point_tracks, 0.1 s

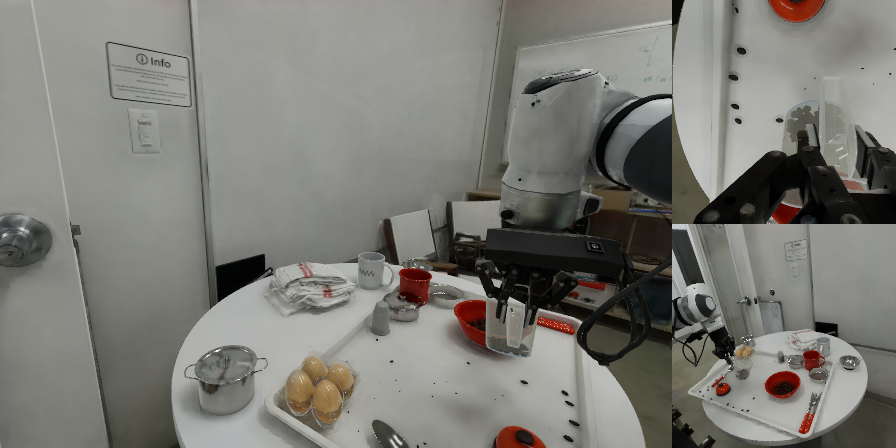R 279 143 509, 6 92 39, -91 -11 40, 25. Camera 437, 3 -97 -25
0: (527.2, 247.3, 0.462)
1: (530.6, 318.8, 0.500)
2: (498.4, 312.5, 0.518)

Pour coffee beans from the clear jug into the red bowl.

0: (526.3, 227.3, 0.494)
1: (520.3, 301.5, 0.517)
2: (506.0, 298.5, 0.526)
